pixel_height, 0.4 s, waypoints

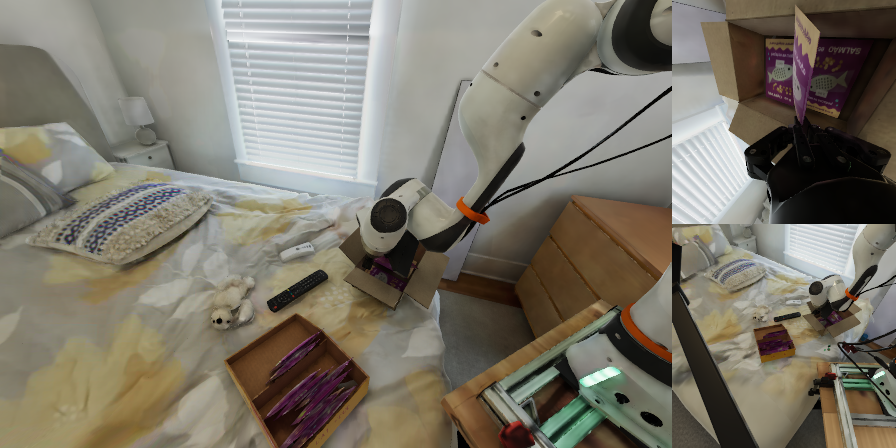R 136 524 601, 8 80 59, -42 56 -71, 11. Camera 624, 2 56 83, 100 -4 0

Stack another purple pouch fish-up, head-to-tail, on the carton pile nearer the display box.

R371260079498501503517
